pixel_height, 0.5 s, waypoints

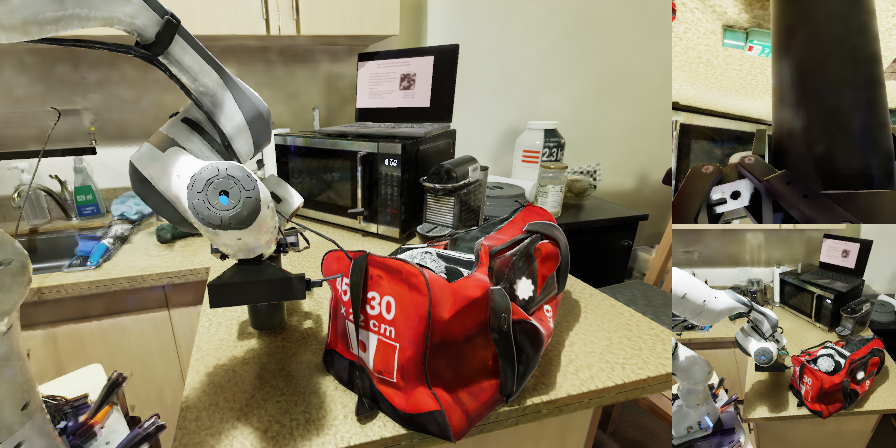R -149 279 637, -11 54 83, -99 0 -13, 80. Camera 427, -1 34 94, 100 3 0

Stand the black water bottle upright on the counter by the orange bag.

R259255153499500500508
